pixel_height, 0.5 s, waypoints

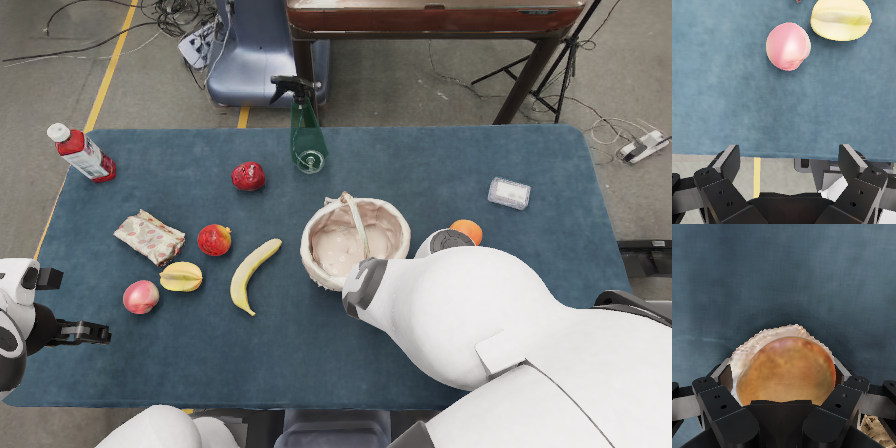R 155 840 182, 0 100 1, -100 1 -10, 79. L -456 650 71, 0 100 -1, 100 0 4, 85. Camera 852, -3 92 39, 100 3 0

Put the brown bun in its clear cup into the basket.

R416297013499500501500 L080340203500500500500
